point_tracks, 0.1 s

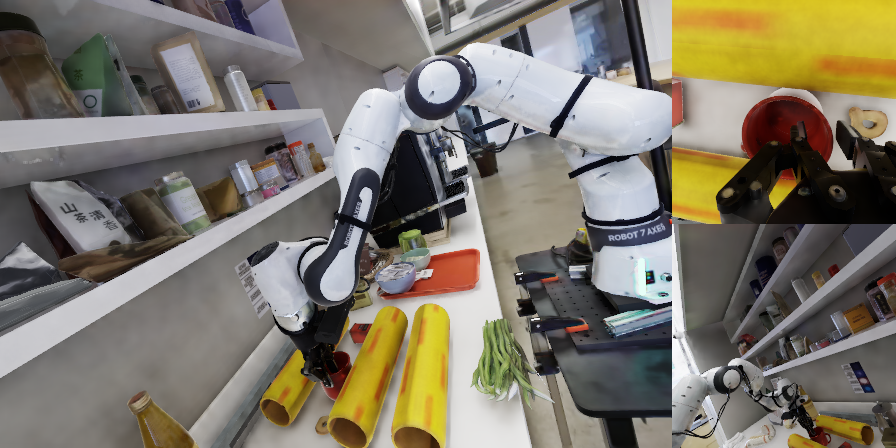R -13 351 751, 38 87 33, -28 45 -85, 36. Camera 543, -37 -91 -20
0: (309.5, 336.4, 0.711)
1: (333.8, 365.1, 0.775)
2: (326.7, 385.7, 0.727)

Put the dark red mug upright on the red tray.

0: (309.3, 339.2, 0.712)
1: (333.1, 368.5, 0.775)
2: (325.9, 388.8, 0.727)
